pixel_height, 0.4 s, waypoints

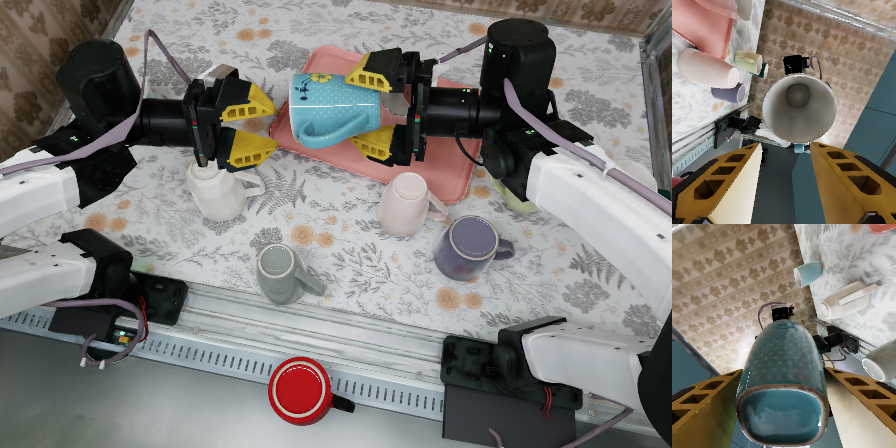R 24 438 352, -97 16 19, 8 93 -36, 71. L -85 450 333, 100 5 -2, 5 -95 30, 46. Camera 701, 0 91 41, 100 0 0

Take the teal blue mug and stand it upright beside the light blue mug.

R360099286509497511460 L274127248502498498501
